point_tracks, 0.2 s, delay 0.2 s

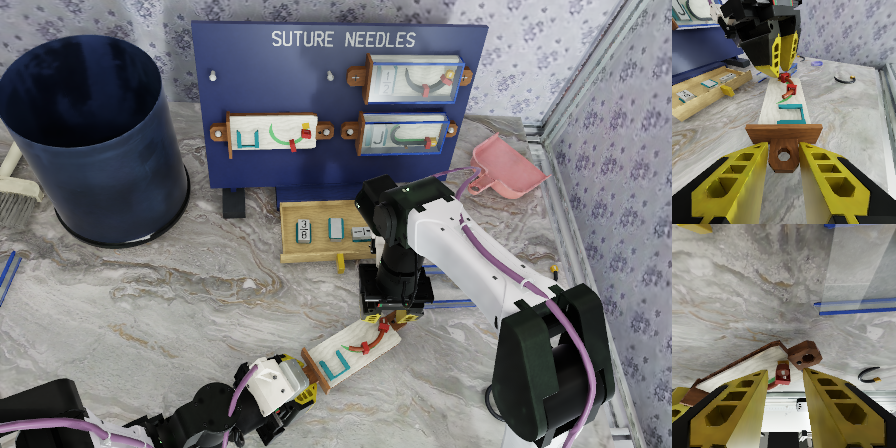R 78 142 820, -9 68 72, 99 2 11, 33. L -48 227 776, 74 -24 63, 56 74 -38, 28. Camera 841, 11 -51 -85
0: (400.4, 267.3, 0.733)
1: (369.8, 315.8, 0.817)
2: (403.4, 315.7, 0.823)
10: (232.4, 417.5, 0.701)
11: (312.1, 393.1, 0.767)
12: (294.6, 365.2, 0.785)

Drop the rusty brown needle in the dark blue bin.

0: (397.6, 268.0, 0.741)
1: (366.9, 315.3, 0.826)
2: (399.4, 315.5, 0.832)
10: (232.3, 417.6, 0.701)
11: (309.4, 389.1, 0.770)
12: (296.9, 369.3, 0.782)
